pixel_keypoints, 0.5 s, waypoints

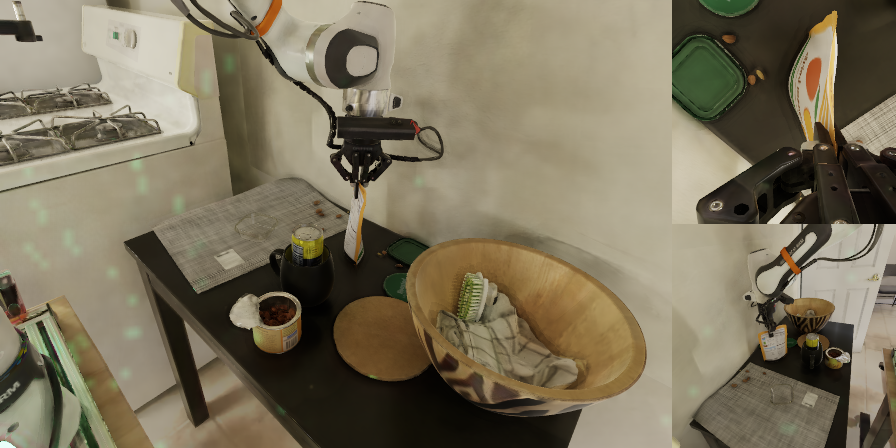R 48 -69 784, -4 86 50, -100 -1 -7, 5. Camera 514, 4 -84 -54

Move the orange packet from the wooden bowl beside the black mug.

R525372496536454499506452496
